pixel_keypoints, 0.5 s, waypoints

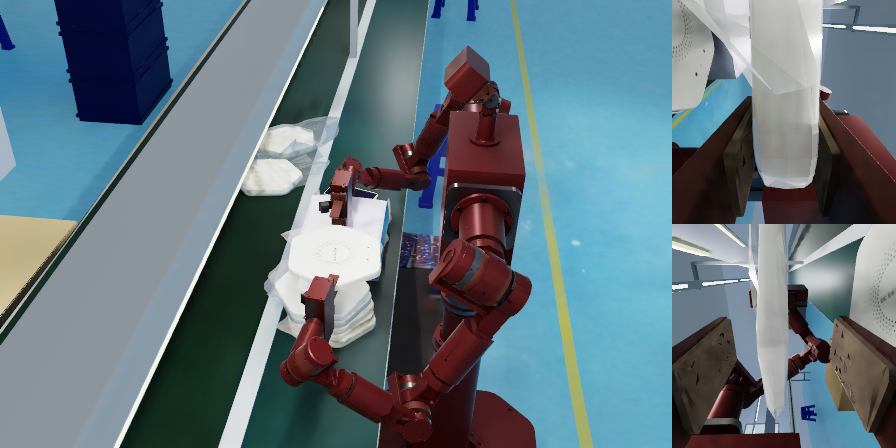R -3 -2 1909, -18 57 -80, 0 81 58, 46. L -7 134 1701, 26 -55 80, 0 -82 -57, 20. Camera 1300, 0 -83 -56

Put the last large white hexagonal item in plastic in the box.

R507465489499490489499518487 L482629512497575514497585508
